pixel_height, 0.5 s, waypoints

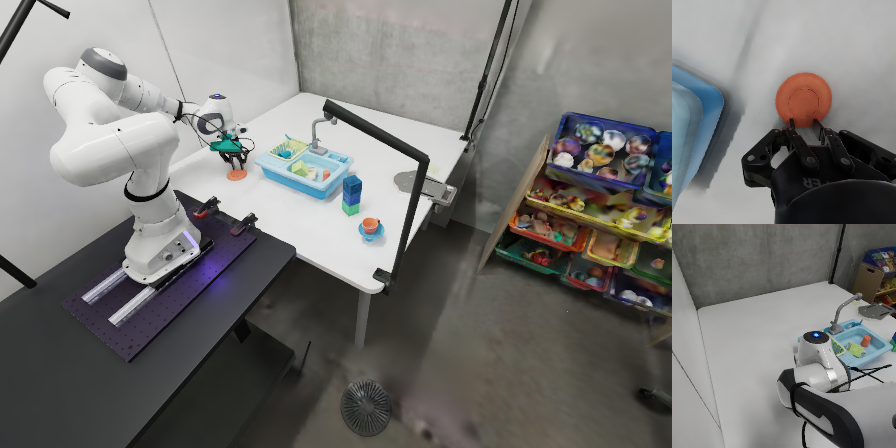R -483 829 1212, 0 100 0, -100 0 4, 37. Camera 848, 0 71 70, 100 1 0

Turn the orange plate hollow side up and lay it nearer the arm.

R234178010500470500501
